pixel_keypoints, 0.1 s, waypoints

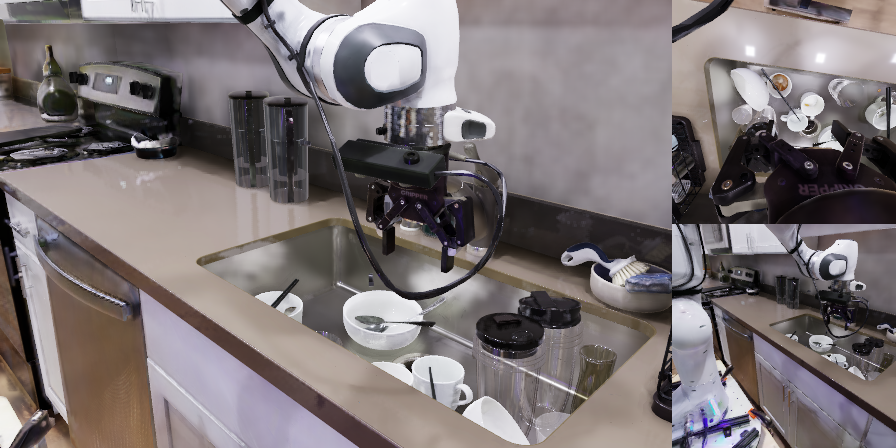R 109 52 766, 4 92 38, -77 -21 60, 88. Camera 436, 0 -94 -34

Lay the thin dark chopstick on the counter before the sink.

R595478562628609567561579556
